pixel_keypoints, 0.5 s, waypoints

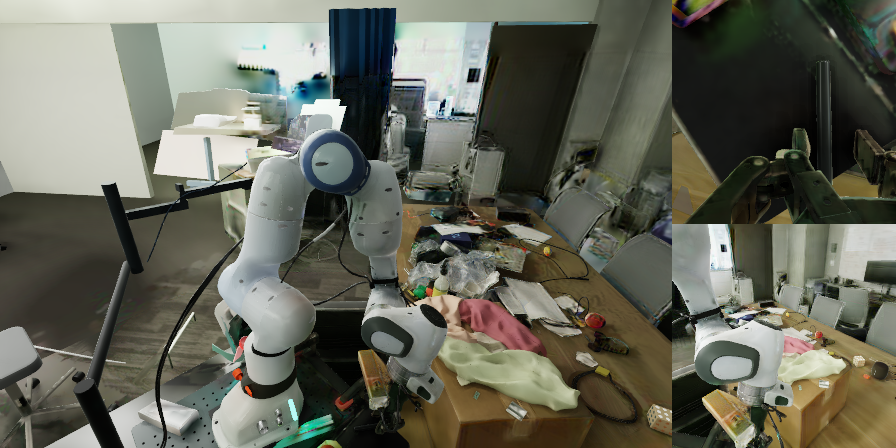R 107 498 843, -31 87 37, -14 -43 89, 40. Camera 1097, 0 -90 -44

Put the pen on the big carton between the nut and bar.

R560748494545813500540783492
